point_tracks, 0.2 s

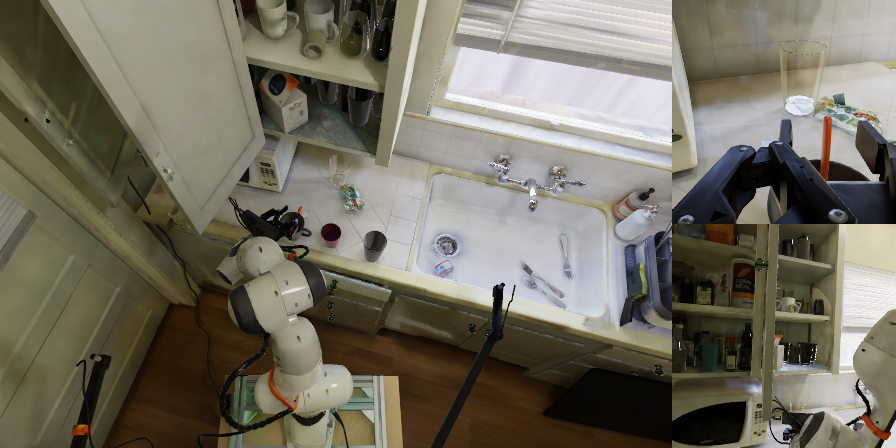R -158 -41 1536, 56 -61 57, 82 51 -26, 52. Camera 1507, 0 -46 -89
0: (270.1, 233.3, 1.468)
1: (284.0, 207.5, 1.545)
2: (299.9, 217.6, 1.527)

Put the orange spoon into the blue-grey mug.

0: (263.6, 237.6, 1.435)
1: (274.6, 208.5, 1.518)
2: (298.6, 224.4, 1.488)
